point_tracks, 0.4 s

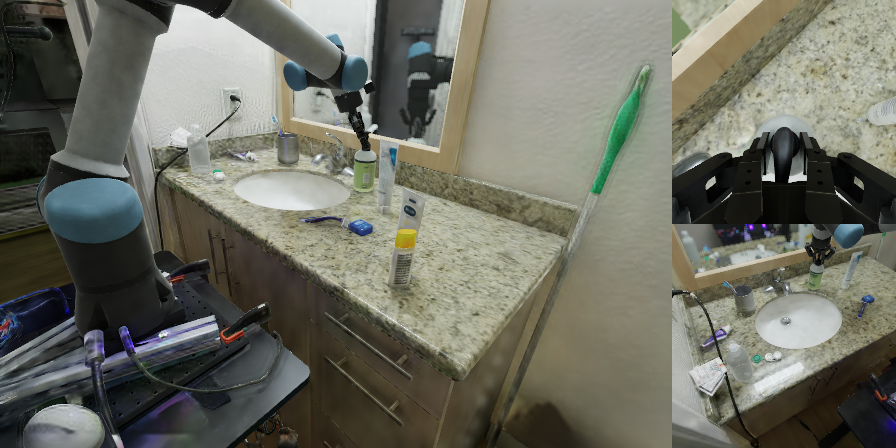R 88 -248 999, 39 83 40, -4 44 -89, 26. Camera 375, 3 -89 -45
0: (350.2, 104.0, 0.952)
1: (364.5, 140.8, 1.020)
2: (365.2, 144.2, 0.979)

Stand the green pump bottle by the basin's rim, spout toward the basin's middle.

0: (349.5, 104.4, 0.953)
1: (364.0, 141.9, 1.011)
2: (364.4, 143.7, 0.990)
